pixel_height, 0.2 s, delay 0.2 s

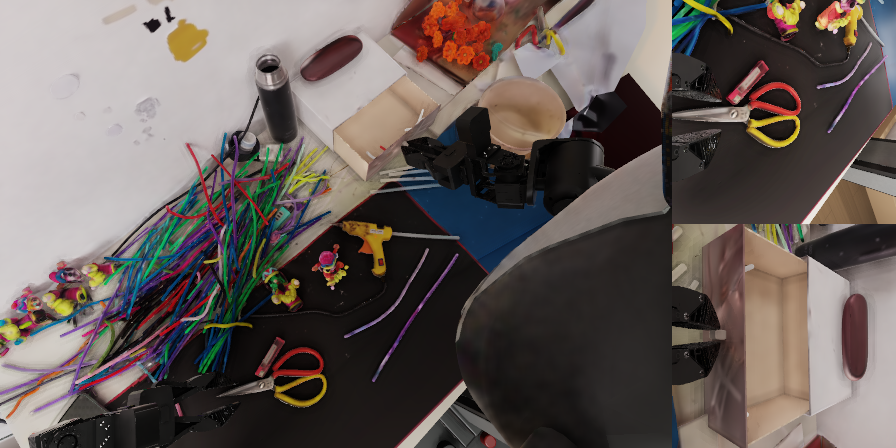R 155 710 411, -55 57 61, 75 0 66, 10. L -184 705 -85, 69 71 14, 20 0 -98, 28. Camera 754, 0 95 31, 100 0 0

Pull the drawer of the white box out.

R408148043500500499517 L234393046500500500499
